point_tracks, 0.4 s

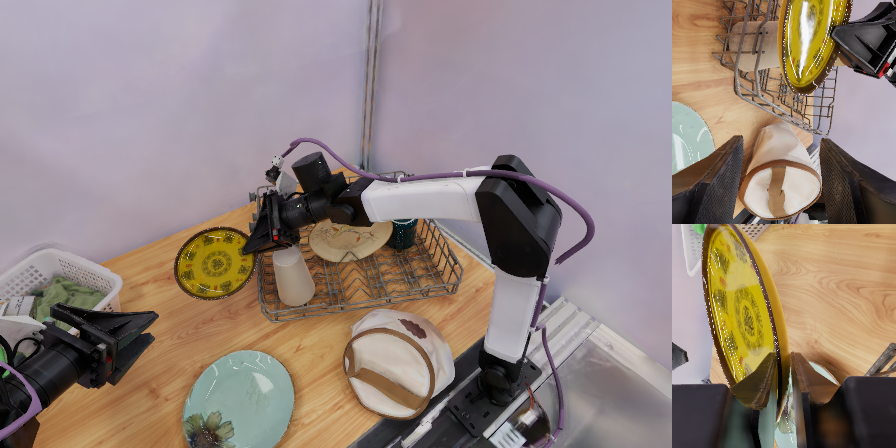R -165 44 663, -91 28 31, 38 27 88, 7. L -289 155 515, 25 -39 89, 36 -81 -46, 46. Camera 684, 0 -73 -68
0: (305.4, 229.2, 0.626)
1: (246.5, 245.0, 0.651)
2: (254.9, 248.0, 0.675)
10: (67.9, 393.2, 0.409)
11: (145.7, 312.1, 0.500)
12: (141.4, 341.5, 0.530)

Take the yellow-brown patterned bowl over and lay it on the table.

0: (301.3, 230.2, 0.602)
1: (238.0, 239.7, 0.623)
2: (243.9, 242.9, 0.641)
10: (69.3, 375.9, 0.407)
11: (142.5, 293.6, 0.495)
12: (138.8, 323.1, 0.528)
